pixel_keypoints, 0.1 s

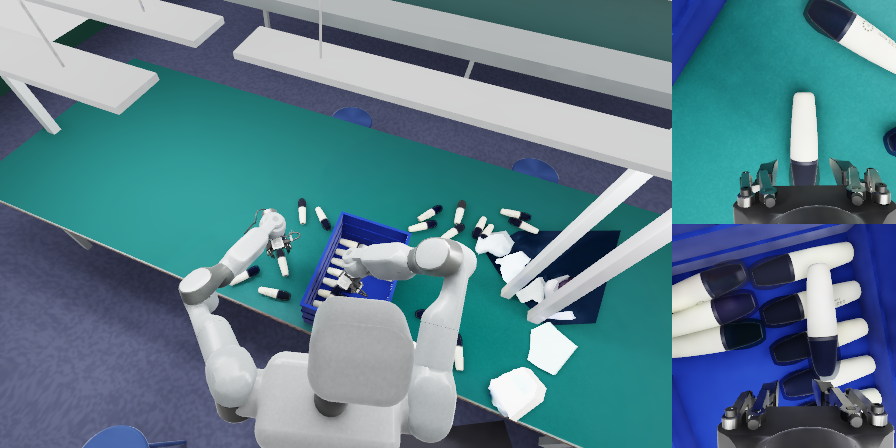R 48 260 1426, -6 45 89, -83 -52 21, 37. L -239 135 1542, 0 48 88, -94 29 -16, 59. Camera 1444, 3 -55 -83

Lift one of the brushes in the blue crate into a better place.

R509587495514608494499594495 L442528500438549501453543499
